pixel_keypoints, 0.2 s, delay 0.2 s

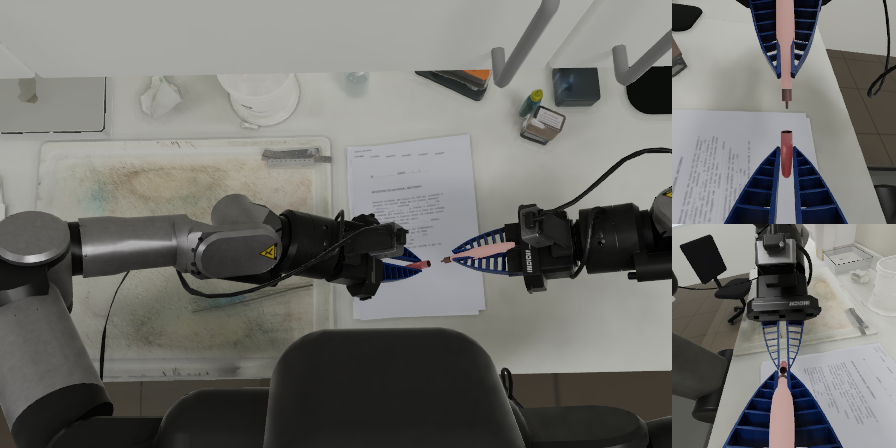R 183 46 956, -92 12 37, 2 -94 35, 8. L 115 64 1011, 85 19 49, -1 94 -35, 12. Camera 1120, 0 -18 -98

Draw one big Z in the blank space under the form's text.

R709535503624557504623537501 L514542493580571496579552492
